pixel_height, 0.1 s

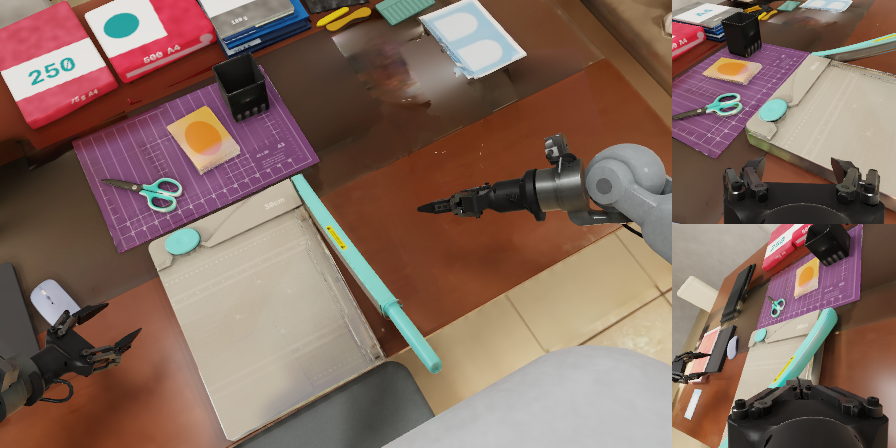R 143 851 387, -84 54 9, 50 70 52, 0. L -360 929 220, 43 64 64, 82 1 -57, 75. Camera 1069, 0 92 39, 100 0 0

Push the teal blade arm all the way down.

R413215216489499504500 L124303129499511501499
